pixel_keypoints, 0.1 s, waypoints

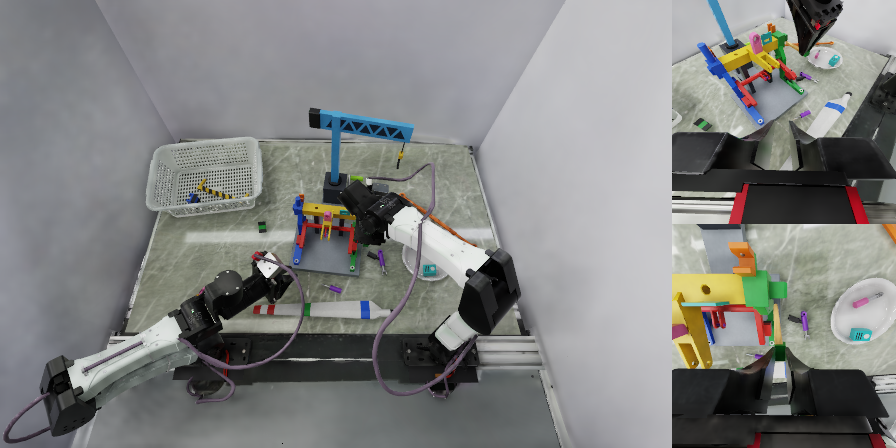R 85 41 913, 3 6 100, 99 12 -4, 15. L -116 124 846, 73 -43 53, 66 66 -37, 25. Camera 952, 2 -50 -86

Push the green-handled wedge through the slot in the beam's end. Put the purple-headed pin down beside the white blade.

R533520495526521495534522496 L415609499459579500451564496
